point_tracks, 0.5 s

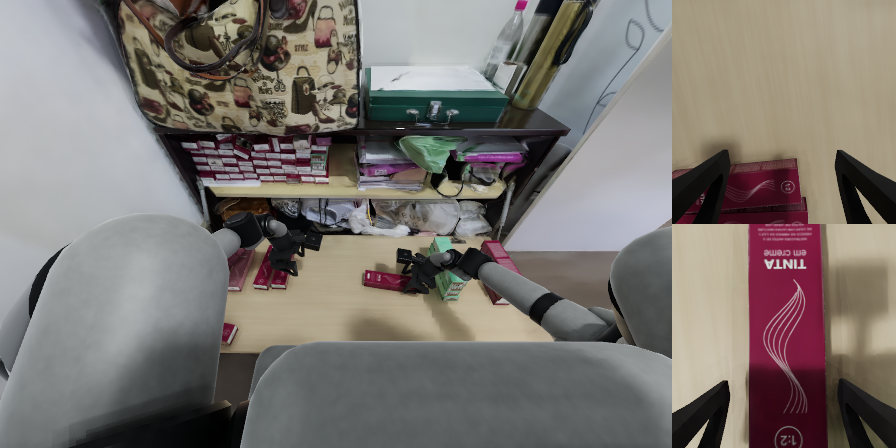R 228 187 765, -50 56 66, 18 -67 72, 69. L -113 117 691, 31 71 64, -17 70 -69, 68. Base. Camera 718, 0 -70 -72
0: (434.1, 264.8, 0.687)
1: (406.0, 293.2, 0.734)
2: (405.1, 270.1, 0.797)
10: (279.1, 236.4, 0.615)
11: (293.4, 276.4, 0.661)
12: (302.0, 252.0, 0.722)
base: (0.000, 0.000, 0.000)

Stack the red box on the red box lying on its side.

0: (429.8, 266.9, 0.697)
1: (402.3, 294.8, 0.744)
2: (401.7, 271.7, 0.807)
10: (279.1, 236.3, 0.615)
11: (293.3, 276.6, 0.660)
12: (302.0, 251.7, 0.723)
base: (0.000, 0.000, -0.001)
